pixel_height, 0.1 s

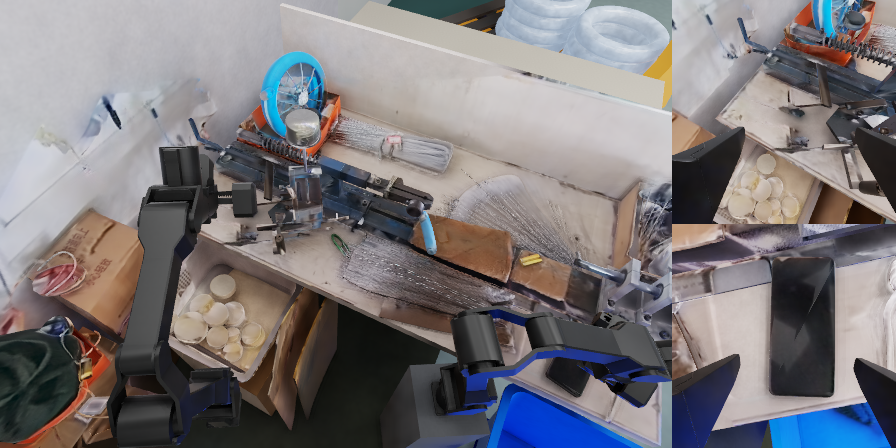R 496 811 229, 24 92 31, 77 1 -63, 84. L -238 632 496, -4 68 74, 100 1 4, 86. Camera 891, 1 83 56, 100 -1 0

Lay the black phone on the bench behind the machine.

R582364064501497497502 L214195259500500500501
